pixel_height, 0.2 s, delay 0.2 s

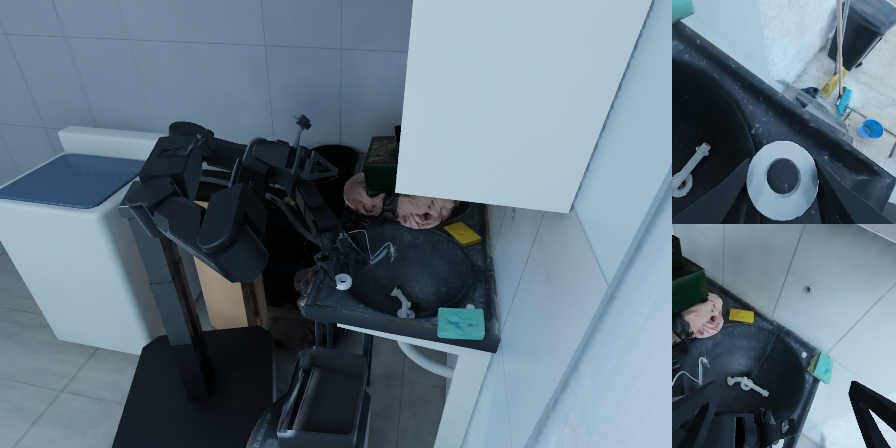R -20 452 907, 93 34 14, 25 -30 -92, 99. L 19 764 839, 32 67 -67, -90 0 -43, 48. Camera 826, 0 56 83, 100 0 0

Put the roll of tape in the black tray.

L344278067499499499487
